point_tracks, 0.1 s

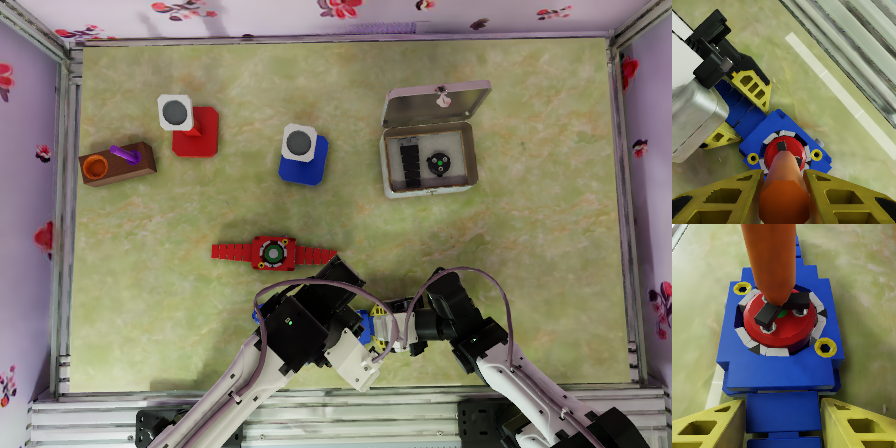R 79 197 829, -81 15 57, -11 -99 10, 35. L 22 197 717, 41 39 82, -64 77 -5, 18. Camera 862, 0 -9 -100
0: (434.6, 324.2, 0.761)
1: (378.4, 339.7, 0.827)
2: (374.9, 310.9, 0.832)
10: (317.1, 327.2, 0.618)
11: (342.0, 350.0, 0.716)
12: (356.2, 332.4, 0.718)

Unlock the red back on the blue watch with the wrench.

0: (435.0, 324.8, 0.763)
1: (378.7, 335.9, 0.830)
2: (376.4, 315.4, 0.834)
10: (319.6, 324.4, 0.626)
11: (345.9, 344.7, 0.723)
12: (354.5, 333.9, 0.725)
